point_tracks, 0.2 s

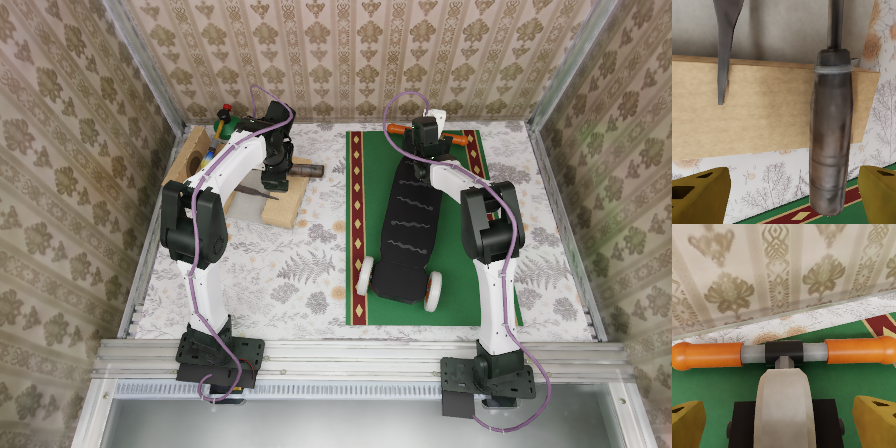R 260 -247 1088, 23 -51 83, 97 21 -14, 75. L -143 -137 1006, 1 17 99, 9 -98 17, 65. Camera 938, -3 -49 -87
0: (425.7, 152.1, 0.988)
1: (410.6, 134.5, 1.095)
2: (443.8, 140.5, 1.081)
10: (274.1, 156.7, 0.887)
11: (283.7, 157.0, 1.013)
12: (280.2, 187.8, 0.999)

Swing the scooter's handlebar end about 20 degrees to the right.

0: (428.8, 151.6, 0.965)
1: (413.0, 133.8, 1.072)
2: (447.0, 140.0, 1.059)
10: (274.1, 156.7, 0.887)
11: (283.8, 156.8, 1.013)
12: (280.2, 187.8, 0.999)
